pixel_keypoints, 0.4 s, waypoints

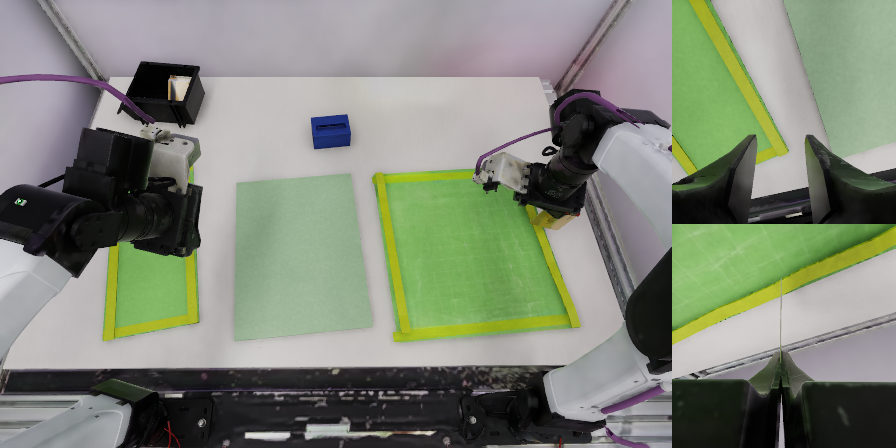R 396 -21 698, 11 36 93, 31 -90 31, 1. L -236 18 594, 11 -5 99, 97 22 -10, 35. Camera 709, 1 -45 -89

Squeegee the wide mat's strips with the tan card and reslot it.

R747440505715491504717481502 L300529499366524498330511499
